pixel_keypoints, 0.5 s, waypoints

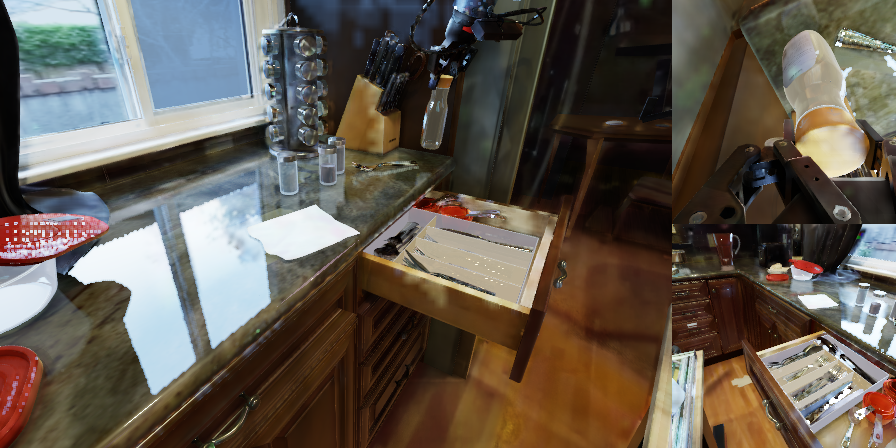R 270 -360 909, -19 68 71, -85 25 -47, 51. Camera 321, 0 -88 -47

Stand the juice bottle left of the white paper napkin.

R625213490609286482601288503
